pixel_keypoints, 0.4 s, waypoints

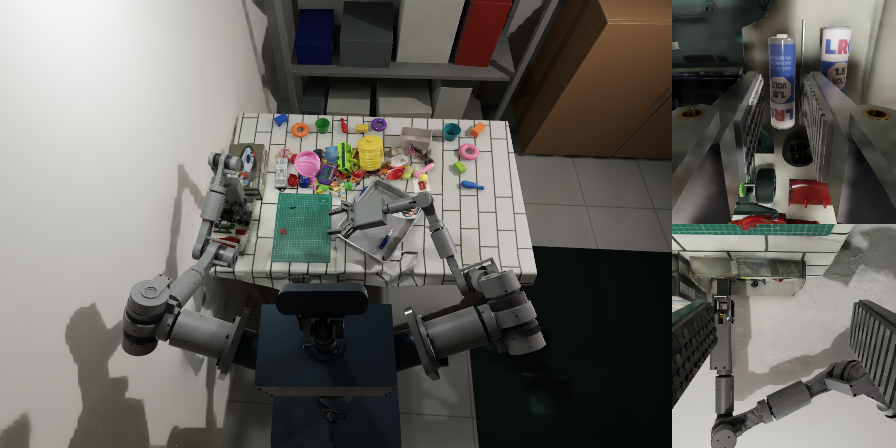R -21 -4 1316, -89 22 39, 0 88 -48, 66. L -382 -53 1502, 1 47 88, 99 8 -6, 21. Camera 1321, -2 -47 -88

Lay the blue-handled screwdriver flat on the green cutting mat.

R526487500494480502494517498 L393450485408476486395475487
